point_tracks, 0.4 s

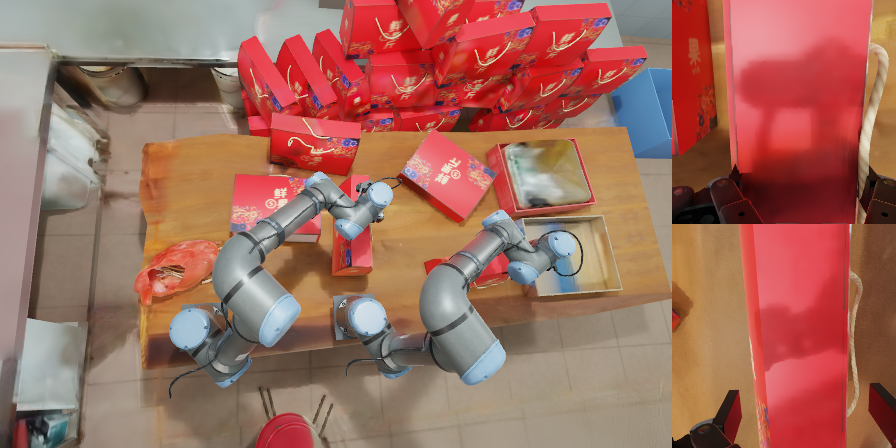R 609 136 1325, -14 25 96, 19 96 -22, 88. L 89 -10 1349, -14 25 96, 99 5 13, 70. Camera 1515, 13 -25 -96
0: (521.0, 255.4, 1.210)
1: (496.4, 246.6, 1.337)
2: (504.8, 275.1, 1.313)
10: (366.6, 212.4, 1.234)
11: (371.2, 221.9, 1.355)
12: (347.7, 220.7, 1.343)

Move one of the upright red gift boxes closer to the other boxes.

0: (521.1, 255.4, 1.210)
1: (496.4, 246.6, 1.337)
2: (504.8, 275.1, 1.313)
10: (366.3, 212.8, 1.238)
11: (365.8, 221.9, 1.356)
12: (352.8, 221.3, 1.349)
